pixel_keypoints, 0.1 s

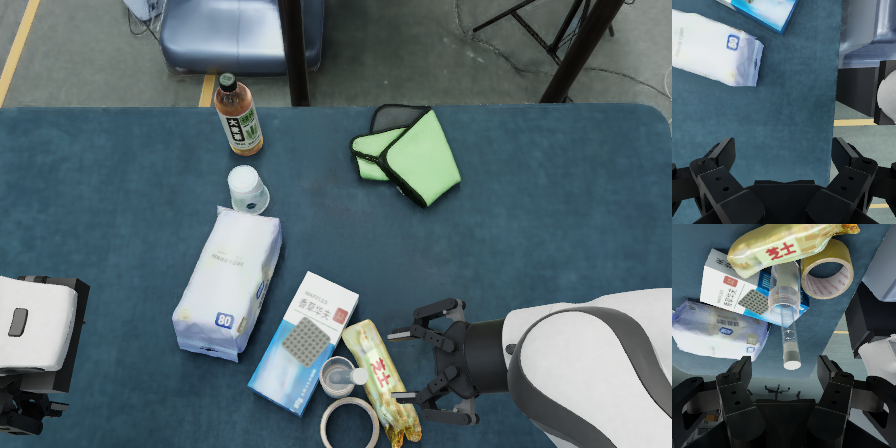R 81 174 614, -71 27 66, 3 94 -35, 59. L -294 151 544, 1 41 91, 0 91 -41, 85. Camera 875, -1 -38 -92

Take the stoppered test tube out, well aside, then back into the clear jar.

done
